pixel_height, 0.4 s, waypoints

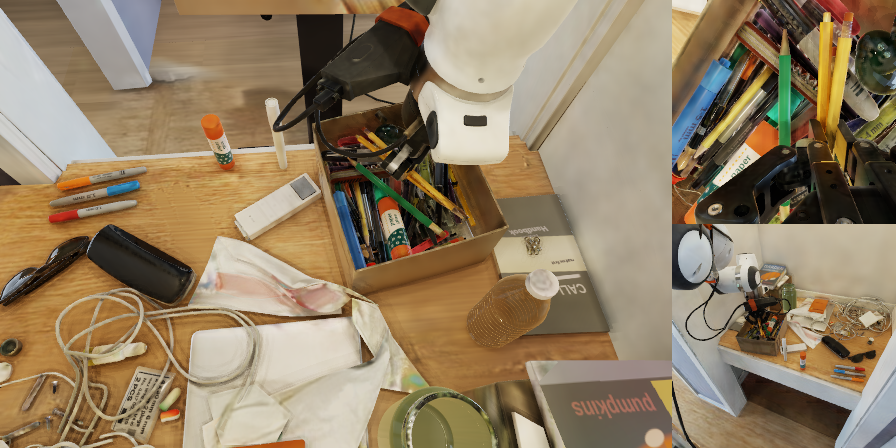R 93 460 321, -11 98 14, 66 -3 75, 13. Camera 553, 0 89 45, 100 0 0

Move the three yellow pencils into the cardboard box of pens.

R402173085499499504487
